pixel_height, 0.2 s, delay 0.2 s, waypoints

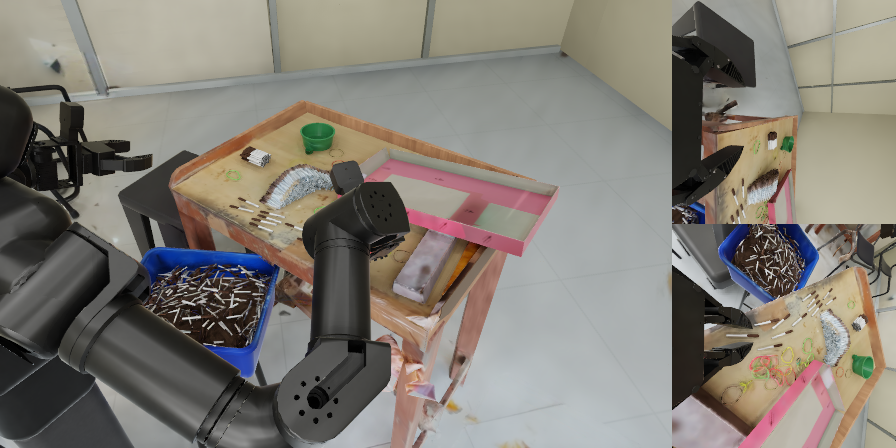R 17 653 692, -22 82 53, 92 -1 39, 24. L -458 596 985, 61 31 73, 77 -3 -64, 94. Camera 695, 0 64 77, 100 0 0

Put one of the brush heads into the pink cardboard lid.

R343256032500503500498
